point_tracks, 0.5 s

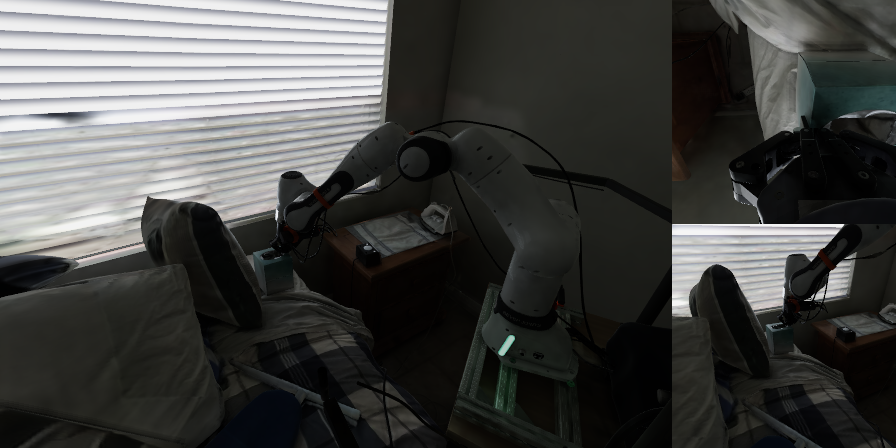R -192 120 1186, -16 81 57, -84 19 -50, 4. Camera 816, 0 -88 -48
0: (287.5, 230.4, 1.117)
1: (288.1, 254.9, 1.192)
2: (282.3, 256.4, 1.180)

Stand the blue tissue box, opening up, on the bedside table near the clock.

0: (287.9, 230.2, 1.116)
1: (288.1, 254.9, 1.190)
2: (283.2, 256.1, 1.180)
